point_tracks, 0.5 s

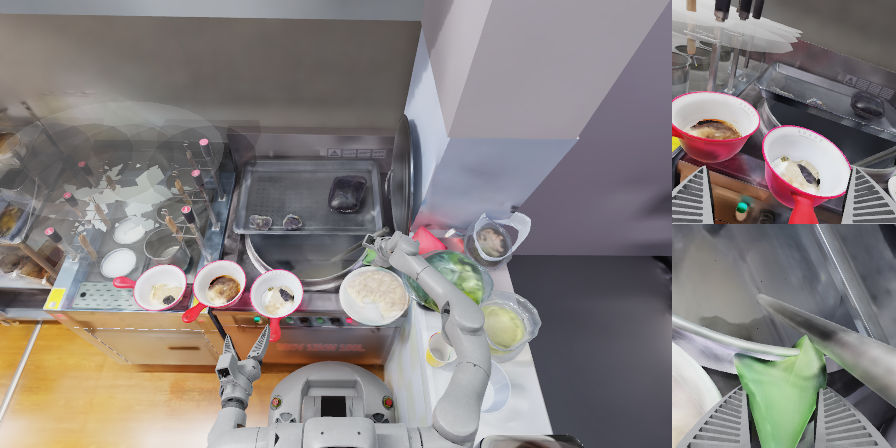R 156 125 1611, -16 18 97, 41 -88 23, 61. L -268 336 1255, -3 -54 84, 95 -27 -14, 119. Camera 1429, 2 -57 -82
0: (384.1, 252.4, 1.495)
1: (371.6, 265.0, 1.602)
2: (379.6, 246.5, 1.620)
10: (241.9, 366.2, 1.154)
11: (269.5, 328.4, 1.245)
12: (227.7, 338.7, 1.265)

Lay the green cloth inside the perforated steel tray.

0: (384.3, 250.6, 1.462)
1: (371.8, 262.9, 1.570)
2: (379.6, 245.3, 1.587)
